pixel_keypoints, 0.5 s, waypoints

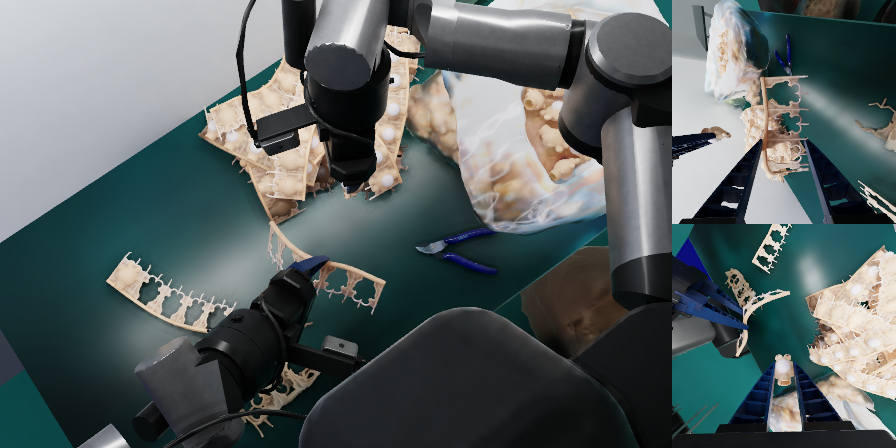R 18 -60 998, -1 51 86, -18 -85 50, 25. L -28 72 1032, 47 -41 78, -27 77 57, 56. Camera 1182, 0 -24 -97

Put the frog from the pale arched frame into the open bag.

R629284523612371535613353520 L442693486465660491461624526
